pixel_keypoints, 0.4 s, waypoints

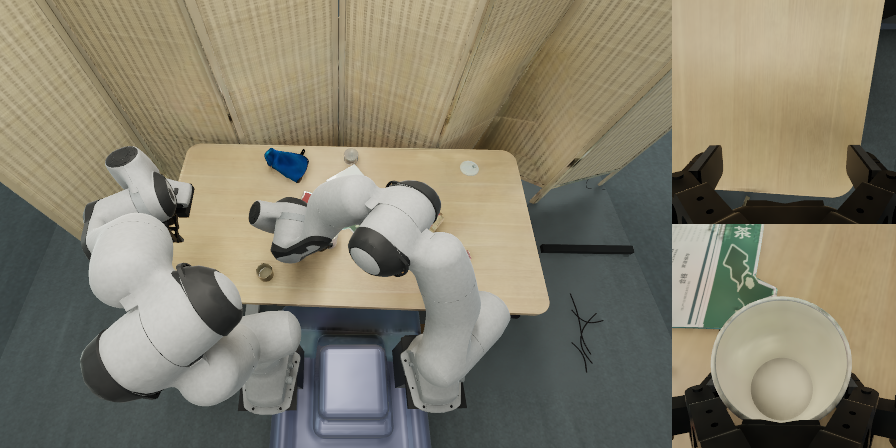R -33 43 1240, 61 23 76, 25 85 -46, 65. L -458 7 1041, 2 47 88, 3 88 -47, 85. Camera 1173, -1 -47 -88

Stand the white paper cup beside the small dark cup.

R467506500487500502494535498 L330473500345527500351481500
